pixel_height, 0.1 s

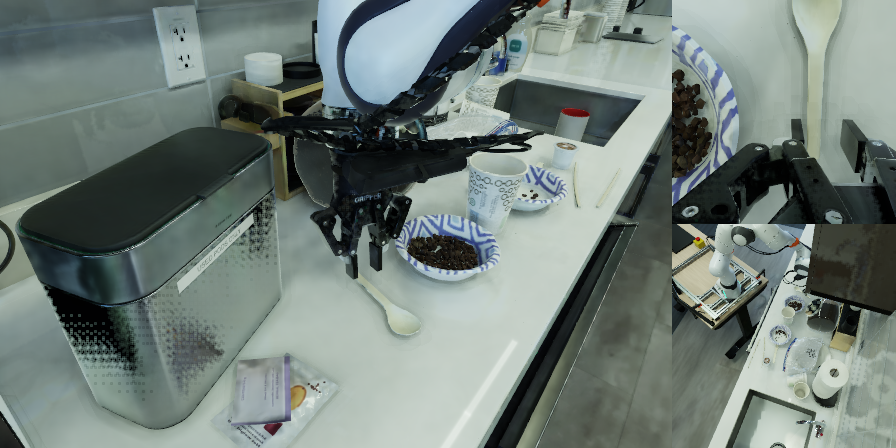R 41 365 464, 6 99 -12, -89 0 -46, 34. Camera 401, 0 54 84, 100 -1 0

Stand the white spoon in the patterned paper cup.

R363270026500499500500
